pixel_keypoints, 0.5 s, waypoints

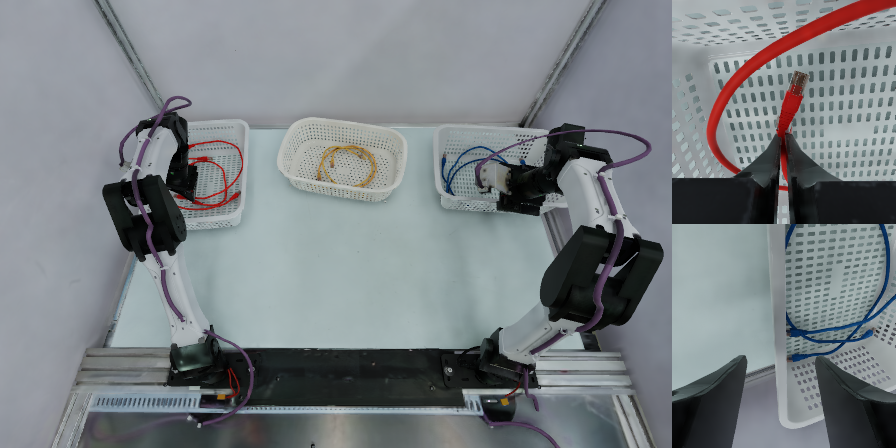R 430 -64 857, -19 14 97, 10 -98 16, 57. L -403 -76 975, -36 49 79, 2 -85 53, 4. Camera 854, -2 -51 -86

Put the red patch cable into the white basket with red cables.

R715441502675485501677433502 L359429522355463517354469522
